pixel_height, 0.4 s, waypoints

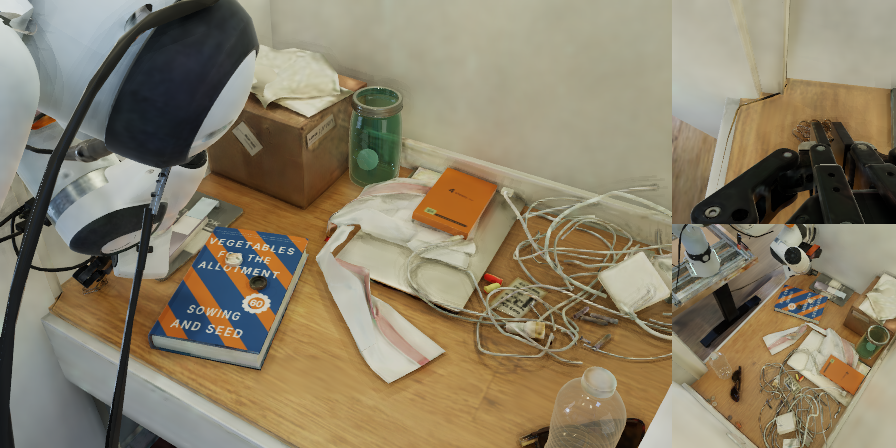R -358 640 685, -54 81 24, 40 0 92, 10. Camera 662, 0 62 78, 100 0 0

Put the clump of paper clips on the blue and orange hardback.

R094252072500500500490
